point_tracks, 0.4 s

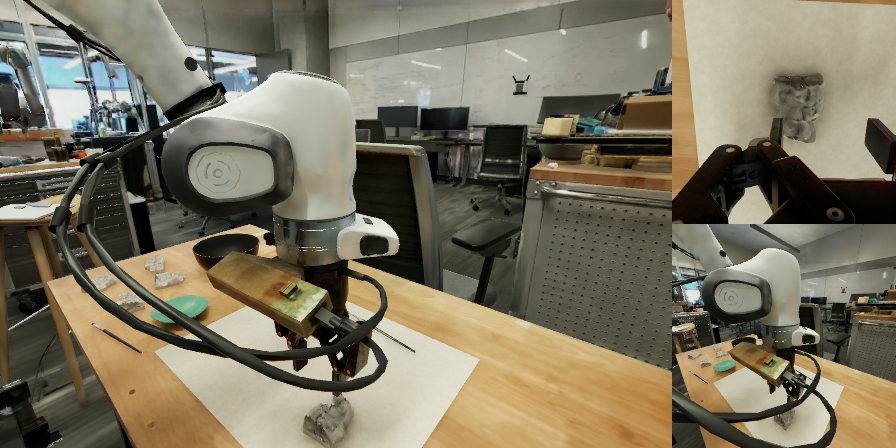R -21 191 422, 1 95 30, -78 -18 60, 59. Camera 387, -2 -95 -31
0: (316.4, 289.7, 0.386)
1: (344.1, 389.1, 0.399)
2: (297.1, 360.9, 0.446)

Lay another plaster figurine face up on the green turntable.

0: (233.7, 240.3, 0.556)
1: (261.2, 305.0, 0.588)
2: (218.9, 302.1, 0.597)
